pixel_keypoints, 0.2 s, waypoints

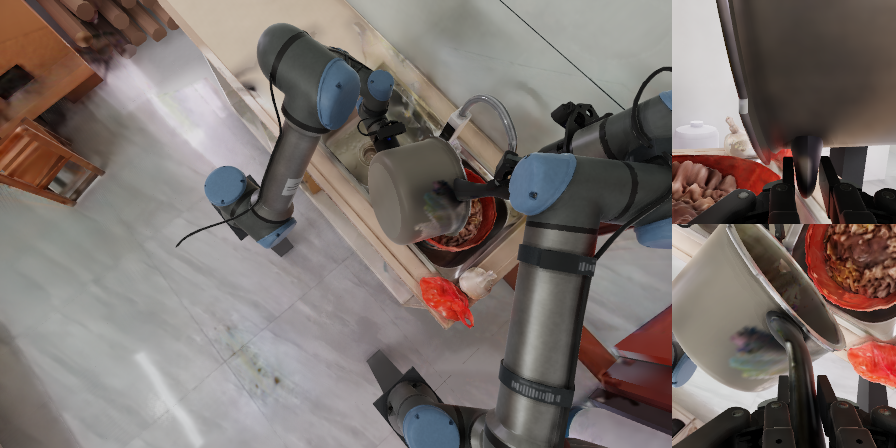R 318 -71 679, -37 20 91, 86 43 25, 21. L 211 -115 1033, 36 89 -28, -93 33 -16, 19. Camera 1819, 0 -22 -97

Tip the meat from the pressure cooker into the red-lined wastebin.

R705411495647440502656447494 L552390499565441502571437498
